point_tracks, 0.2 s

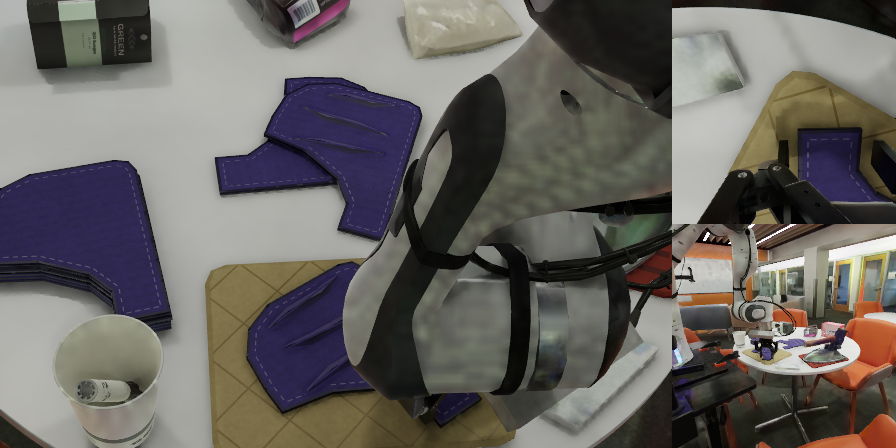R 107 155 963, -7 61 79, -81 43 -40, 66. Camera 871, 8 -61 -79
0: (476.3, 323.7, 0.868)
1: (488.0, 370.6, 0.981)
2: (416.0, 417.2, 0.946)

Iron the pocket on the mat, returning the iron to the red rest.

0: (492.6, 290.0, 0.840)
1: (505.3, 345.5, 0.950)
2: (426.4, 386.0, 0.919)
